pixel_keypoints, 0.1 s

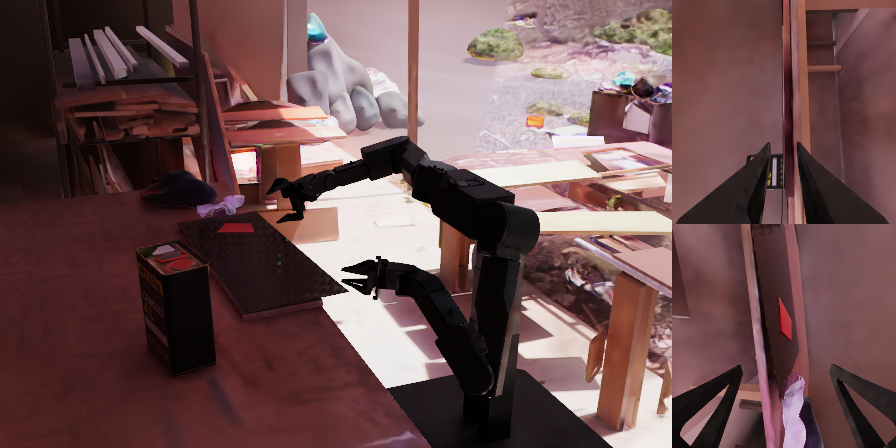R -197 -54 2356, -71 44 -55, -30 -89 -34, 99. L 26 136 1935, -98 -7 17, 0 94 34, 30. Base. Camera 808, 0 -94 -34

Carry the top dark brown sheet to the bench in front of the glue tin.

R468459509444506508436451506 L551579508507589508507559507 B500500500
